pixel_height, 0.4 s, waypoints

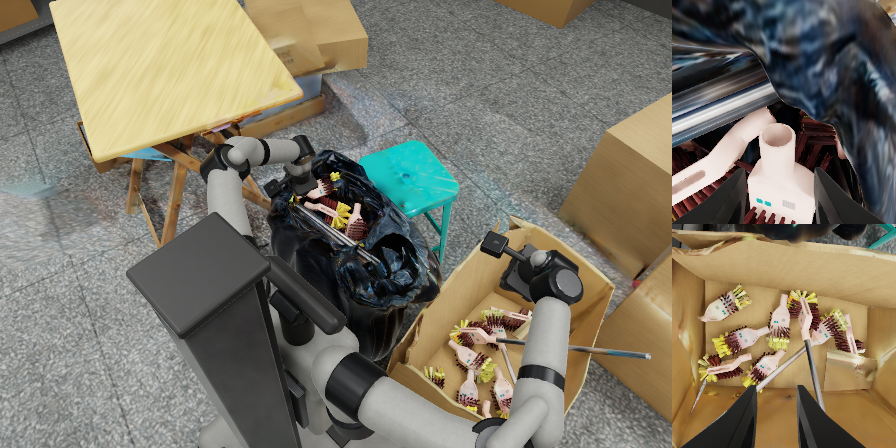R 361 896 521, -20 94 28, 57 -13 81, 20. L -105 1116 971, -5 96 27, -49 -25 83, 34. Camera 1695, 0 80 60, 100 0 0

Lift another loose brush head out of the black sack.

R507282799500500500499 L302192560500500498502
